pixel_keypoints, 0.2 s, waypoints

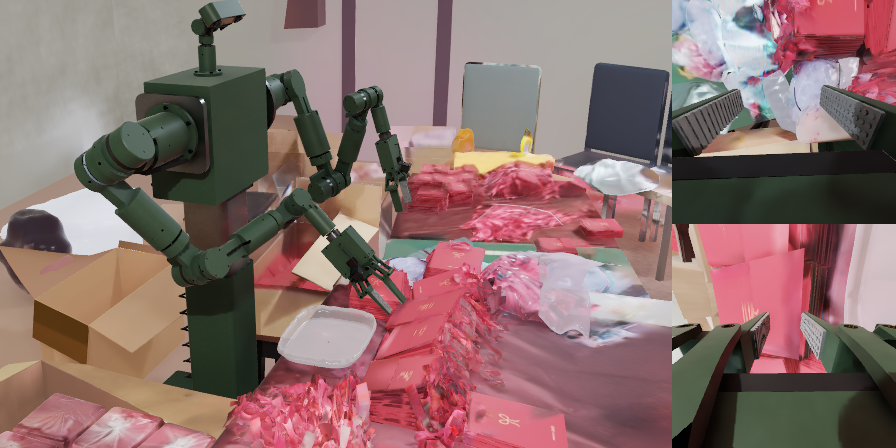R 142 193 1880, 67 74 -1, -65 59 47, 40. L 204 -51 2288, 27 94 23, -35 31 -88, 85. Camera 918, 0 -94 -34

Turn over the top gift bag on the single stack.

R520562502562605501543627503
